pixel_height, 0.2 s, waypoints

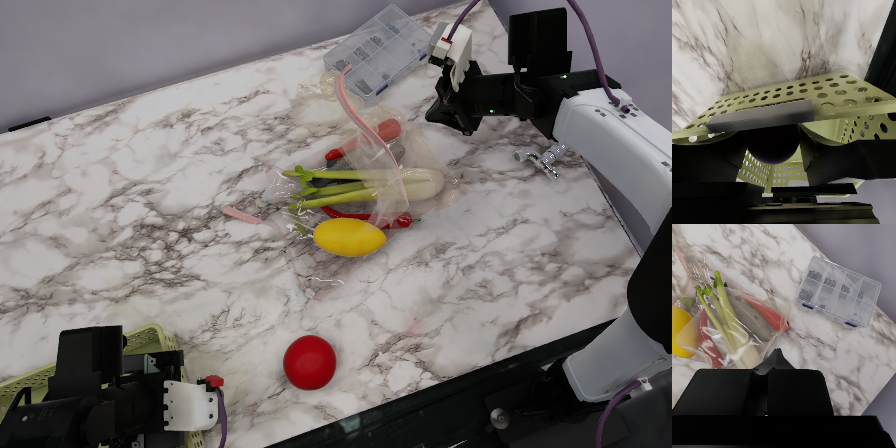R 151 608 402, -72 58 37, 43 -4 90, 0. L -290 697 -33, 13 99 10, 11 8 -99, 74. Camera 743, -1 95 33, 100 1 0

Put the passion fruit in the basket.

R429120129494499501500 L149396046500500500460
